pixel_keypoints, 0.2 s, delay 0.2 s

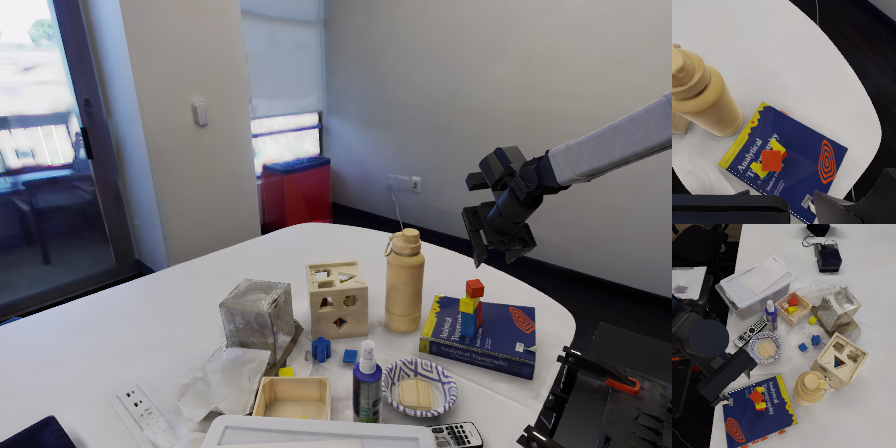R 320 76 805, 0 45 89, 99 -13 6, 64. Camera 619, -2 -93 -37

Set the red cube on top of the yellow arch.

done
